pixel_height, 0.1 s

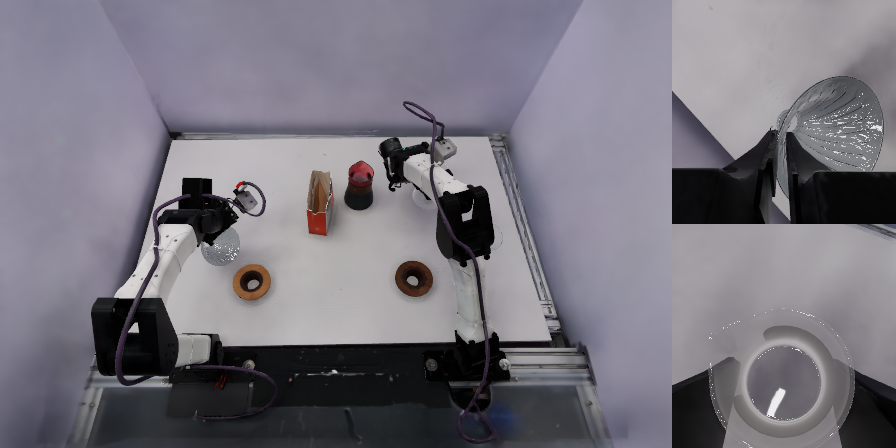R 291 858 667, 81 44 40, 44 0 -90, 69. L -314 832 483, 2 84 55, 64 41 -65, 5. Camera 953, 0 86 51, 100 0 0

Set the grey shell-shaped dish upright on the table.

R435180090497499501514 L224223155505502485495
